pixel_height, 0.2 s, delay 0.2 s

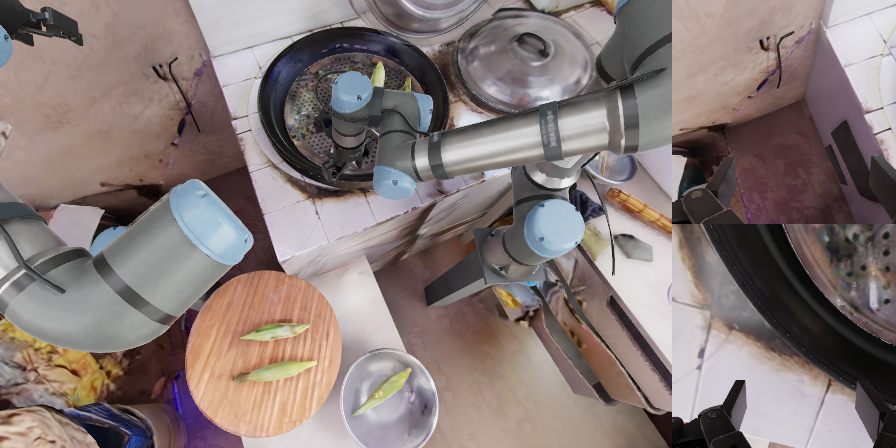R 28 798 462, 0 100 0, 81 0 59, 75. L -543 473 569, -4 87 50, 100 2 4, 88. Camera 1221, 0 93 37, 100 0 0

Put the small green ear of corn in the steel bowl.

R374118401500566499499
